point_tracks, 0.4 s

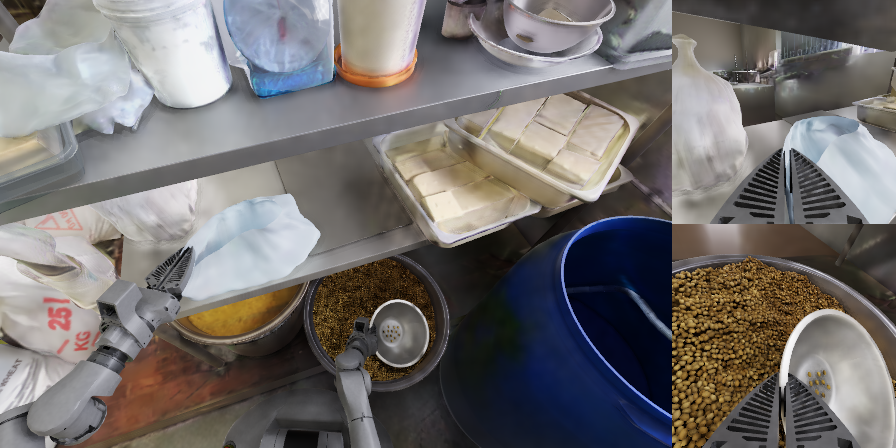R 137 398 1221, 32 -6 95, 95 6 -31, 5. L -337 65 721, 22 -67 71, 97 16 -15, 6. Camera 762, -2 -57 -82
0: (364.1, 339.7, 1.108)
1: (368.2, 326.5, 1.225)
2: (374.5, 327.5, 1.217)
10: (155.3, 296.5, 0.636)
11: (193.2, 253.6, 0.719)
12: (183.1, 251.6, 0.723)

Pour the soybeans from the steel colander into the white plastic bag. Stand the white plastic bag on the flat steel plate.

0: (363.9, 340.2, 1.105)
1: (368.7, 327.1, 1.221)
2: (373.8, 327.9, 1.215)
10: (154.6, 296.4, 0.634)
11: (191.6, 252.9, 0.716)
12: (183.6, 251.4, 0.719)
